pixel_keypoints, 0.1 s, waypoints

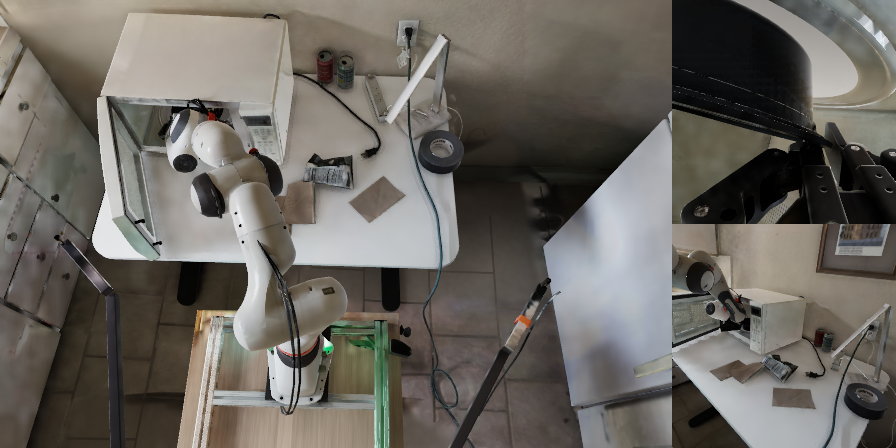R -559 -367 1660, -35 -56 75, -85 53 1, 12. Camera 1428, 0 -45 -89

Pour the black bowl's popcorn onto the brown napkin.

R340366483340341484335346484
